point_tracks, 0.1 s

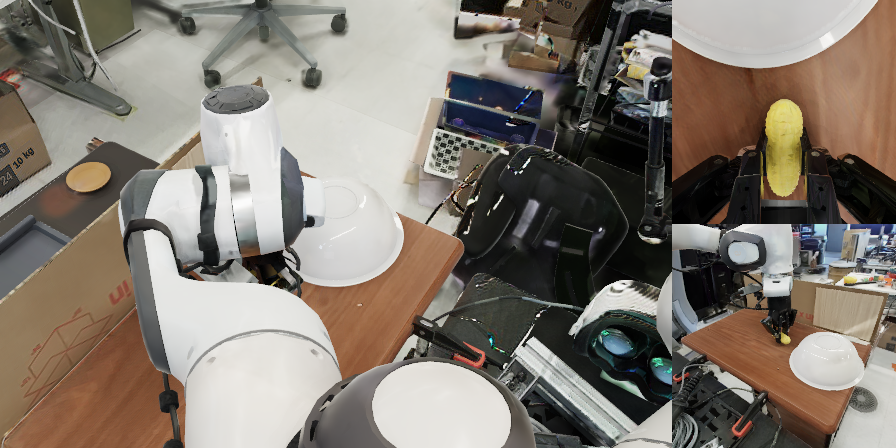R -97 101 960, 2 67 74, 74 49 -46, 27. Camera 790, 0 -68 -73
0: (257.5, 239.7, 0.871)
1: (254.8, 287.5, 0.971)
2: (278.0, 305.6, 0.949)

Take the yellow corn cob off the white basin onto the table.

0: (255.1, 239.3, 0.877)
1: (258.4, 292.4, 0.970)
2: (268.1, 300.3, 0.960)
